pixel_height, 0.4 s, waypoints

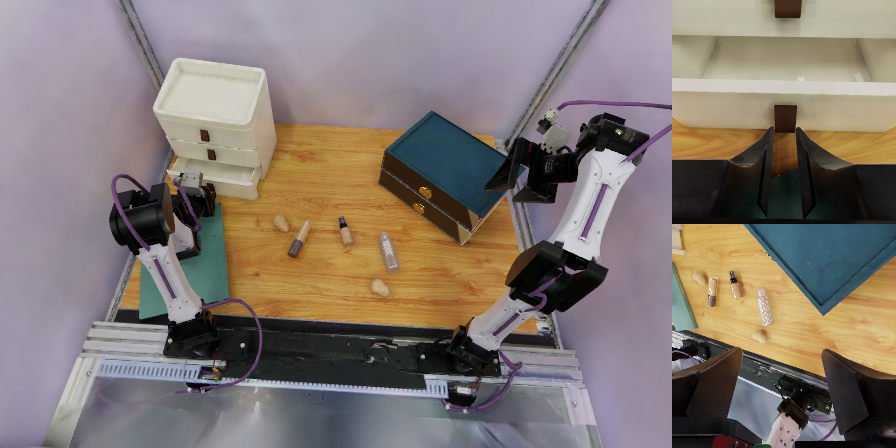R 392 647 475, -42 77 47, 88 48 1, 85. L -359 909 638, 14 19 97, 99 0 -15, 20. Camera 949, 2 86 51, 100 -3 0

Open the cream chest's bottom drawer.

R505190302500500500499 L207199043499501500480
